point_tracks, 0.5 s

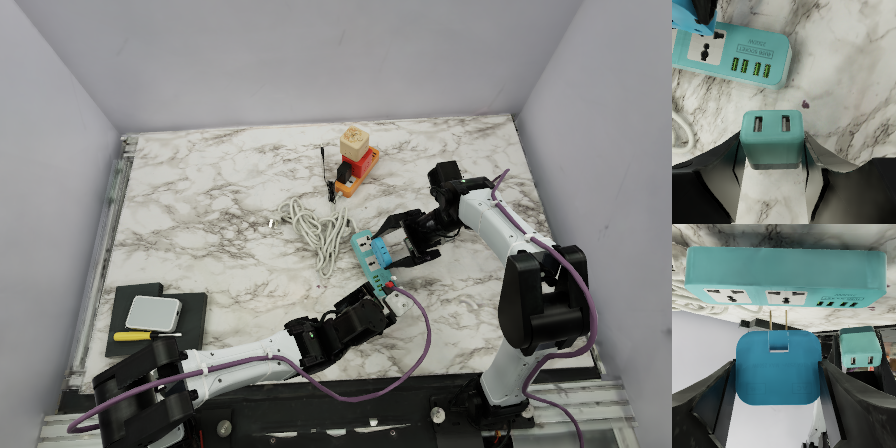R 109 59 850, -58 44 69, 40 89 -23, 65. L 66 179 832, 52 -25 82, 59 79 -14, 41. Camera 889, -1 -45 -89
0: (426.1, 227.4, 0.767)
1: (377.5, 233.9, 0.860)
2: (394.1, 268.9, 0.840)
10: (338.0, 334.1, 0.734)
11: (375.6, 319.2, 0.828)
12: (358.3, 295.7, 0.837)

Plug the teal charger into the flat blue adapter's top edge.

0: (426.1, 227.3, 0.767)
1: (381.4, 242.2, 0.855)
2: (389.9, 260.1, 0.844)
10: (341.9, 333.0, 0.724)
11: (375.8, 307.1, 0.816)
12: (369.7, 299.6, 0.819)
